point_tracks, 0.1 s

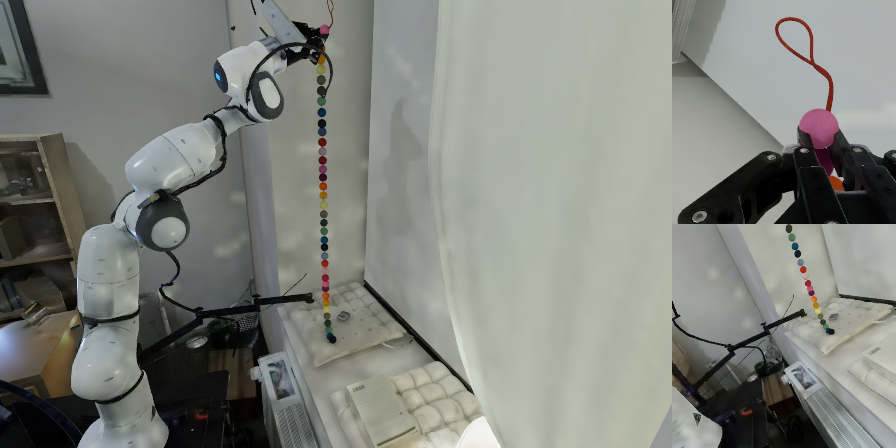R -40 -545 894, 69 -57 44, 64 77 1, 17. Camera 896, 0 -94 -34
0: (290.6, 47.5, 0.841)
1: (318.0, 28.9, 0.894)
2: (326.2, 39.0, 0.895)

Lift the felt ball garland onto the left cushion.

0: (289.7, 47.3, 0.843)
1: (318.7, 29.8, 0.894)
2: (323.2, 35.2, 0.894)
